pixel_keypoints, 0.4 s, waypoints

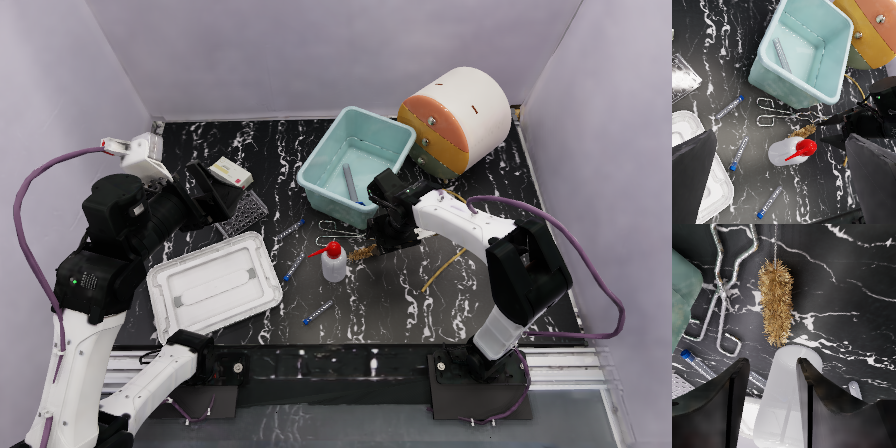R 95 45 977, -6 32 95, 30 91 -29, 35. L -206 -51 699, 33 -61 72, 85 -14 -50, 90. Camera 949, -1 -50 -86

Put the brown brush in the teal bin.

R543515544532517541540555538 L337522500403447500358464500
